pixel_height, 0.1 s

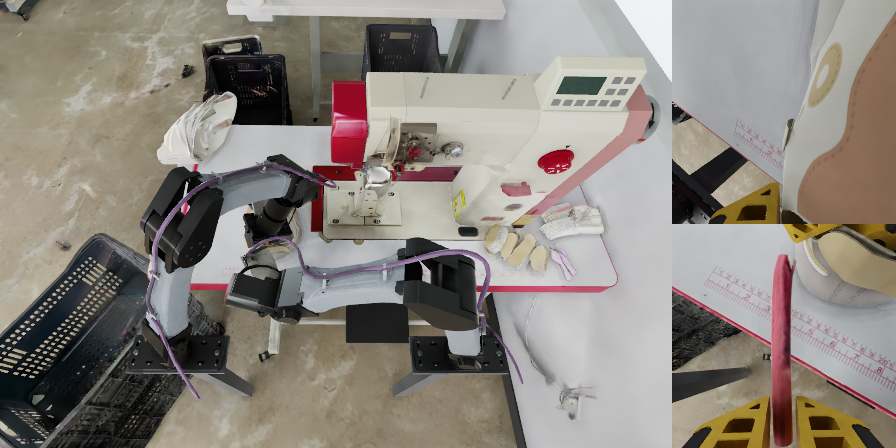R -137 788 291, -31 81 49, 86 2 51, 10. L -178 798 406, -45 88 -14, 81 47 34, 10. Camera 862, 2 86 50, 100 -2 0

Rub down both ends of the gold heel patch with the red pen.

R288287072499502496490 L257244064500500500490
